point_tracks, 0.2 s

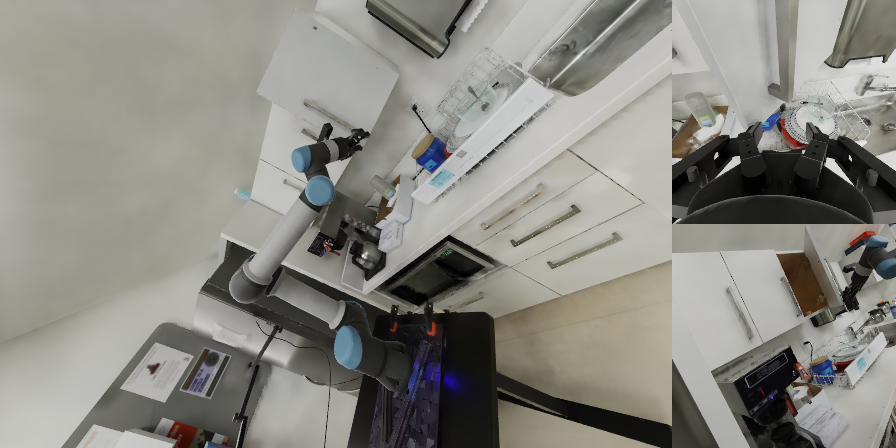R 103 -318 828, 75 -41 52, 36 -41 -84, 58. Camera 571, -88 -44 -16
0: (339.6, 148.4, 0.766)
1: (358.1, 148.7, 0.861)
2: (367.5, 133.8, 0.796)

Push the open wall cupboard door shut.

0: (338.8, 149.7, 0.782)
1: (357.3, 149.4, 0.877)
2: (366.4, 135.0, 0.810)
